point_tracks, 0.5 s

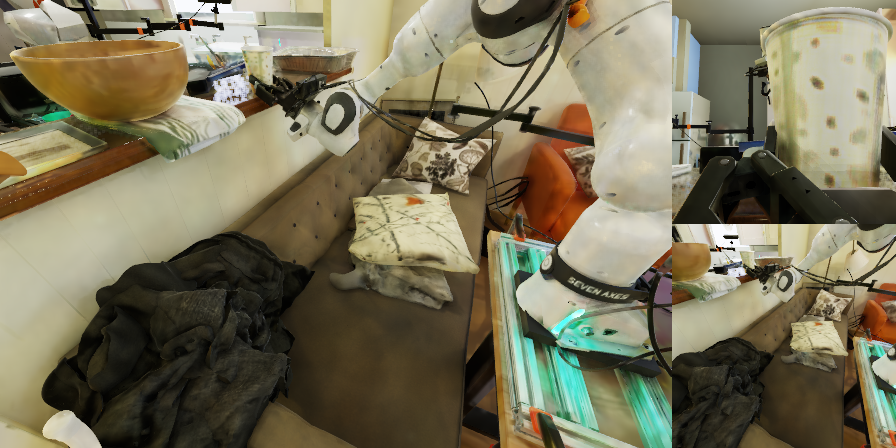R -225 -435 790, -79 -62 -1, 43 -56 71, 72. Camera 802, 2 -78 -63
0: (291.6, 101.7, 0.792)
1: (249.2, 79.0, 0.758)
2: (269.0, 73.7, 0.823)

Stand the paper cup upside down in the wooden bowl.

0: (290.6, 88.4, 0.769)
1: (246.9, 64.5, 0.735)
2: (267.5, 60.3, 0.801)
